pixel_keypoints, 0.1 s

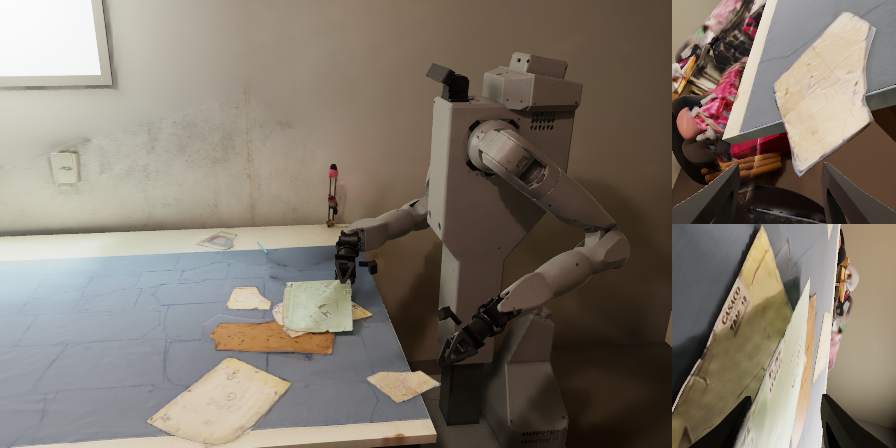R 22 195 1877, -11 66 -75, -5 -75 -65, 42. L 276 345 1490, -74 52 -42, -20 43 88, 50. Base. Head 0 60. Camera 884, 0 -94 -34

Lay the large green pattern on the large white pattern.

R513553497510609507509583494 L639661500603708502615698498 B500500500 E500501
